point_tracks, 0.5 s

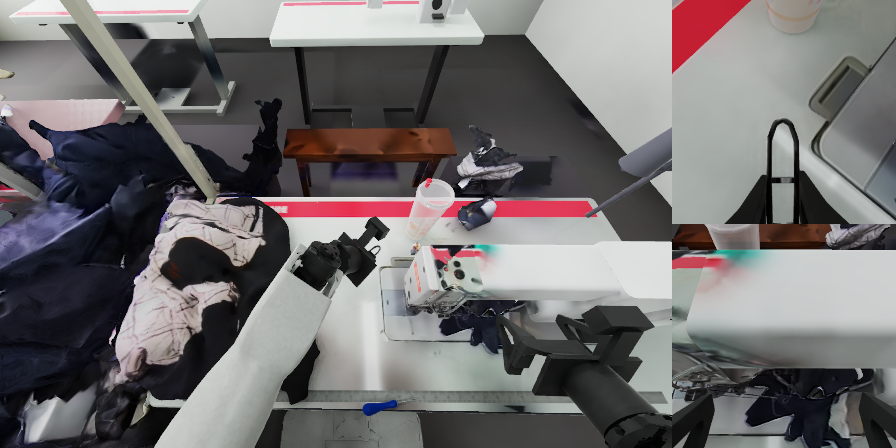R 305 154 375, 3 -38 93, 100 1 -3, 89. L 76 79 592, 52 4 85, 63 66 -42, 19. Camera 622, -2 -51 -86
0: (612.3, 406.4, 0.264)
1: (496.7, 322.3, 0.376)
2: (568.9, 323.8, 0.373)
10: (342.8, 260.3, 0.490)
11: (372.6, 262.0, 0.584)
12: (361.8, 250.7, 0.600)

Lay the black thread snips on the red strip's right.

0: (610.1, 407.4, 0.264)
1: (495.3, 323.1, 0.377)
2: (567.4, 324.6, 0.373)
10: (353.5, 206.1, 0.561)
11: (368.7, 211.2, 0.670)
12: (362.6, 207.9, 0.676)
